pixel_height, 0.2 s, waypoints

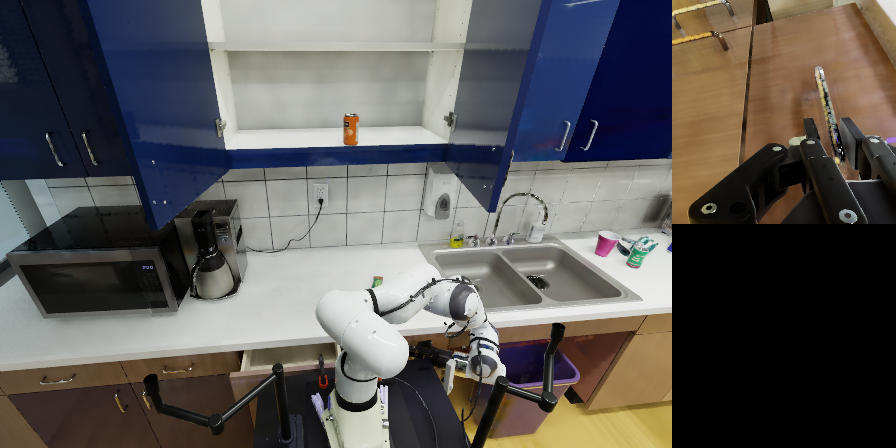R 297 1058 878, -92 7 38, 1 -98 20, 22. Camera 1120, 0 47 88, 100 0 0

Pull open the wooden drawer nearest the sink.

R409350066502502497478
